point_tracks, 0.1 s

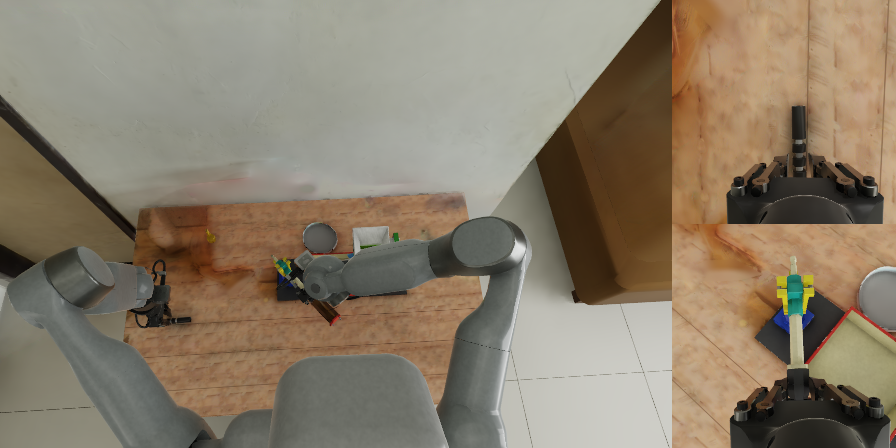R -78 190 1199, -20 26 95, 72 -62 32, 25. L -487 279 1252, 0 45 89, 9 89 -45, 25. Camera 1272, 0 -44 -90
0: (314.7, 286.9, 1.085)
1: (302.2, 297.4, 1.191)
2: (314.0, 286.6, 1.206)
10: (153.6, 308.4, 1.145)
11: (168.5, 327.2, 1.242)
12: (169.8, 312.1, 1.262)

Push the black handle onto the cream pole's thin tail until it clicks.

0: (314.6, 286.8, 1.085)
1: (305.5, 294.4, 1.195)
2: (310.8, 289.6, 1.202)
10: (154.5, 308.7, 1.148)
11: (169.2, 327.6, 1.245)
12: (170.5, 312.4, 1.265)
